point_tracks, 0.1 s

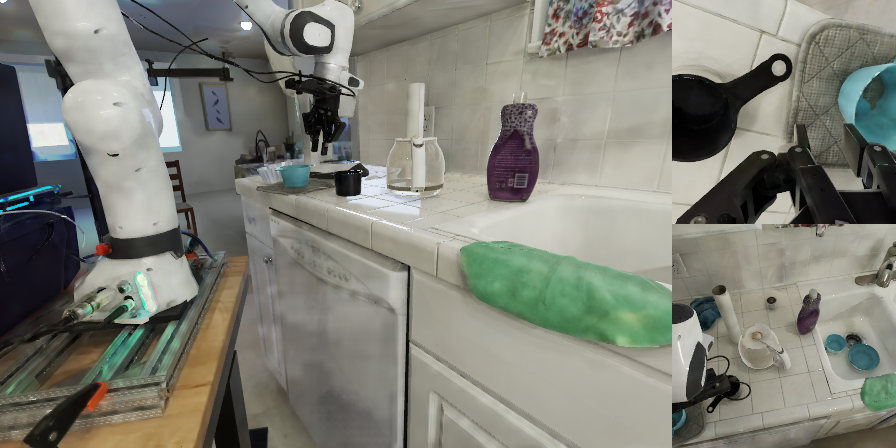R -46 -209 916, -16 90 41, -80 -36 48, 26. Camera 375, -4 -96 -28
0: (325.7, 104.5, 0.867)
1: (325.9, 151.5, 0.905)
2: (313.2, 147.3, 0.928)

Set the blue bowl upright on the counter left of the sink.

0: (344.5, 104.3, 0.794)
1: (346.7, 155.6, 0.825)
2: (332.7, 152.4, 0.851)
